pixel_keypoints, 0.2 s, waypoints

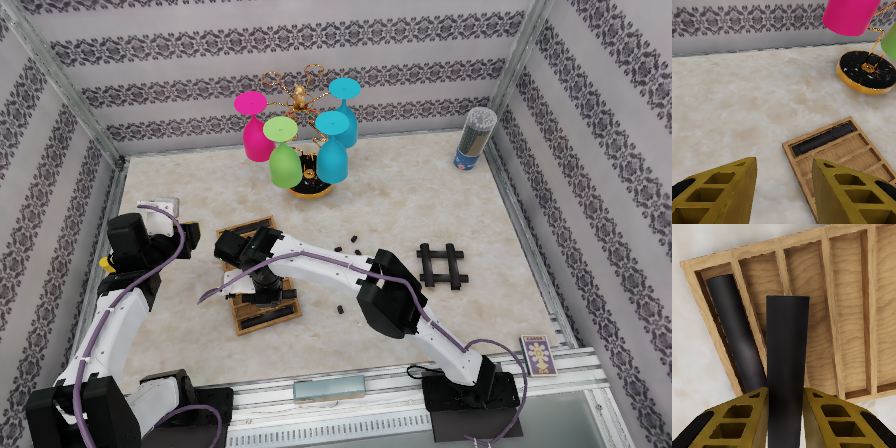R -158 166 920, -12 49 86, -8 -87 49, 19. L -341 3 884, 12 -45 88, 99 6 -11, 34. Camera 933, 0 -53 -85

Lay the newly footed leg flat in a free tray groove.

R425586525428621527426609516 L319541496359502498334498496
